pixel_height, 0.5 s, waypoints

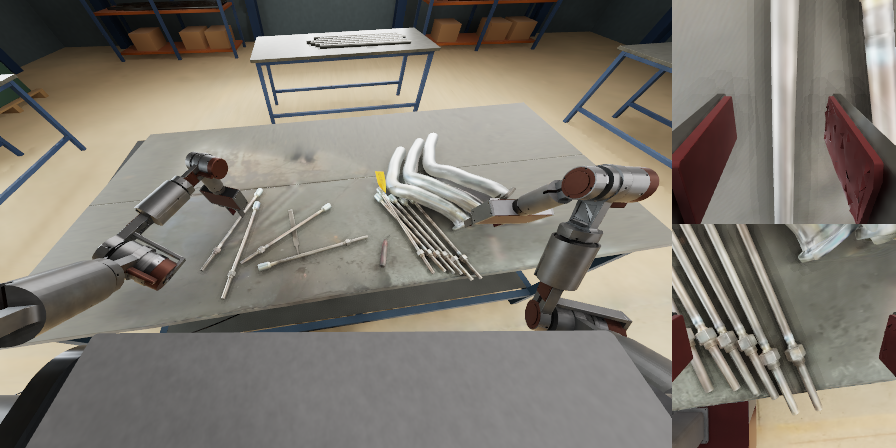R 459 563 410, 1 93 37, 100 -1 0, 84. L -443 722 595, 3 99 11, 96 0 -29, 40. Base. Head 0 54. Camera 766, -1 81 59, 100 2 0

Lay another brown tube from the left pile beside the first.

R482223204 L240217017500500500501 B500500500 E500499
